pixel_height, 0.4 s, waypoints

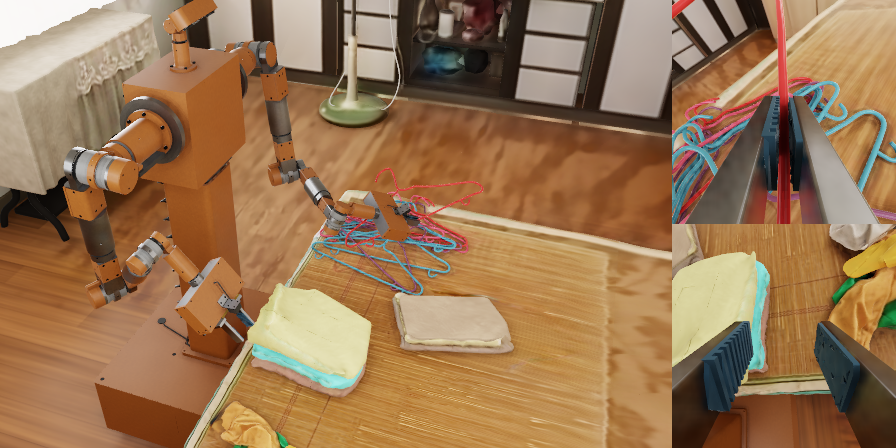R -219 1128 1213, 58 81 -9, -39 17 -90, 41. L 242 1215 1792, 78 46 43, 34 28 -90, 5. Camera 1350, 0 56 83, 100 0 0

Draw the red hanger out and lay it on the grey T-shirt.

R242329222500499498501 L416216151495500503495
